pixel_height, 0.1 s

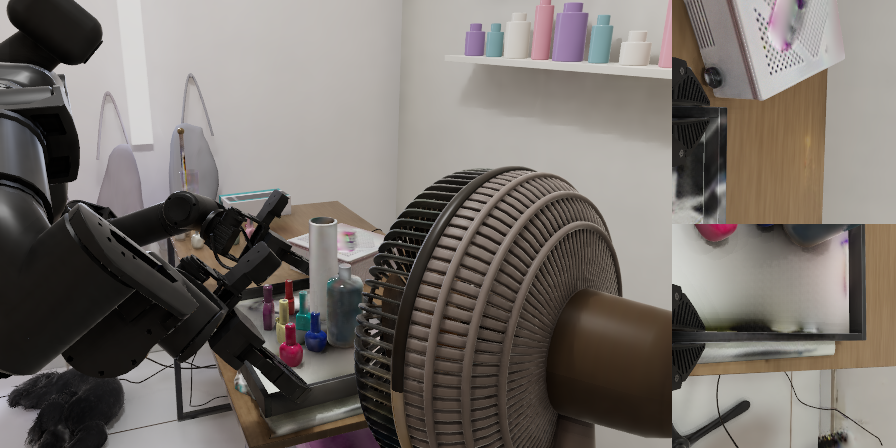R -57 515 791, 59 76 26, 40 1 -92, 10. L -26 512 1230, 75 58 33, 41 0 -91, 10. Camera 569, 0 30 95, 100 0 0

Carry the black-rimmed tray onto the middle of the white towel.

R296393047499499500490 L323279050500500501490
